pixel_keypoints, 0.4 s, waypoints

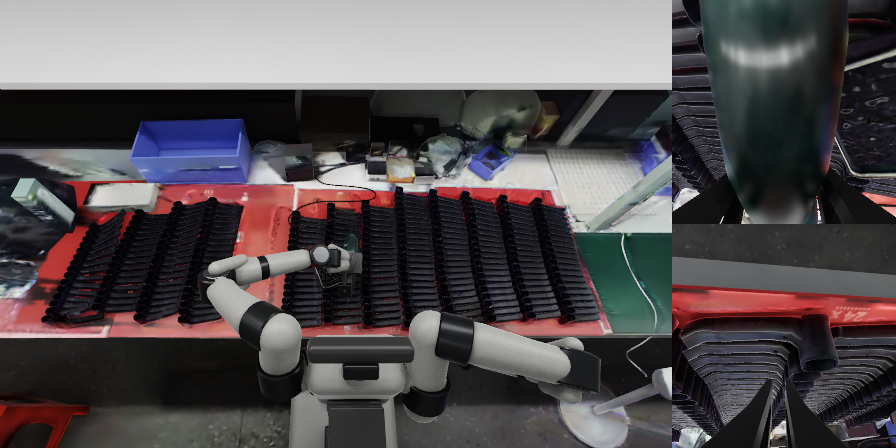R 289 350 1183, -14 4 99, -99 8 -14, 8. L 49 144 1254, 19 22 96, -98 0 19, 42. Camera 1289, 1 -50 -86

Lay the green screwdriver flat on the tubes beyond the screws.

R604676500591659500585661501 L559548522558555516564555522
